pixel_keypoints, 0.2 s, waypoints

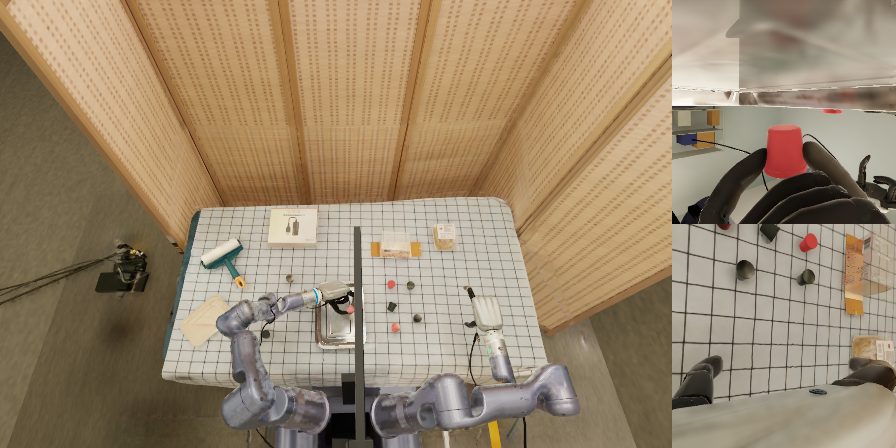R 436 273 1268, -35 5 94, -3 -100 4, 104, tips -7 68 140, -12 157 139, -25 79 102, -36 78 79, -53 79 71. L 50 315 1398, 69 72 -9, 70 -62 36, 23, tips 32 94 112, 60 116 132, 54 76 86, 61 79 67, 72 81 52. Camera 1416, -2 -51 -86

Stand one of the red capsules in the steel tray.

L491592503517623500512630504t500500500
